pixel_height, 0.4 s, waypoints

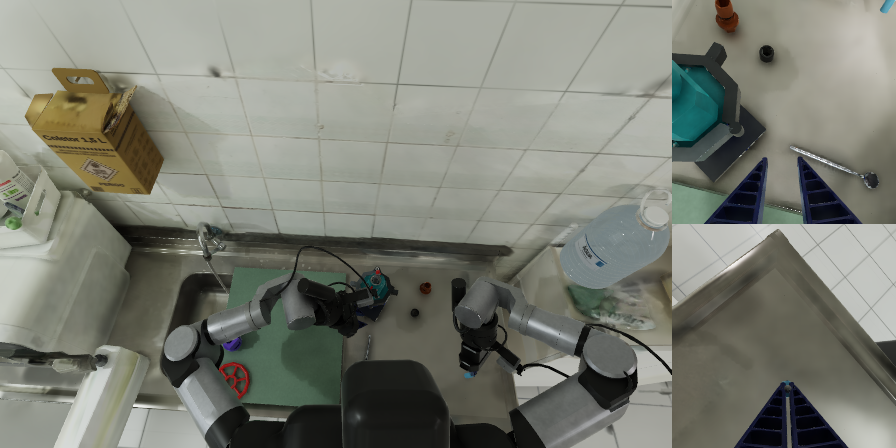R 370 1092 126, 21 84 -49, -69 -23 -69, 6. L 64 1046 264, 64 77 4, 21 -12 -97, 27. Camera 1170, -1 88 48, 100 1 0

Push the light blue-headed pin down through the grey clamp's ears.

R454366077501485527494 L370341091496508488501
